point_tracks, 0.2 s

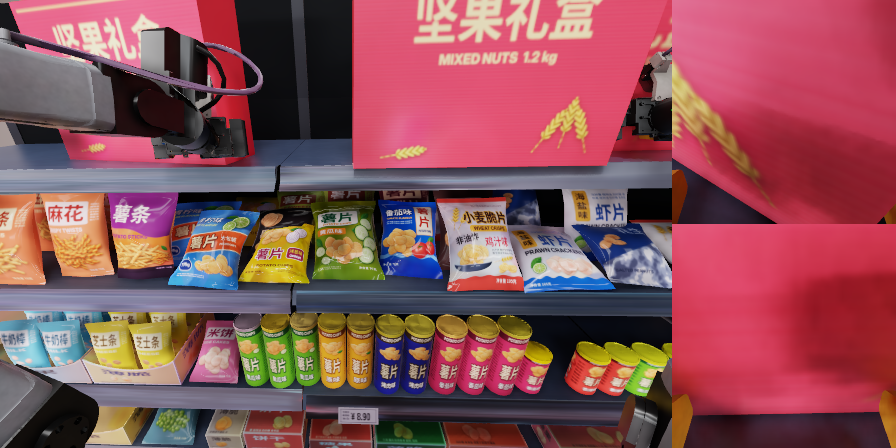R 554 -179 560, 5 -2 100, 100 1 -5, 93. L -240 -151 530, -25 -14 96, 96 -11 24, 93. Camera 111, -2 -91 -40
0: (692.7, 108.7, 0.440)
1: (589.1, 132.5, 0.562)
2: (649.6, 132.3, 0.557)
10: (191.2, 131.7, 0.415)
11: (238.1, 141.4, 0.543)
12: (172.5, 143.8, 0.516)

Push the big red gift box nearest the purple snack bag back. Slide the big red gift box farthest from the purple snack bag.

10: (191.0, 130.1, 0.414)
11: (238.7, 139.2, 0.541)
12: (173.3, 142.4, 0.516)
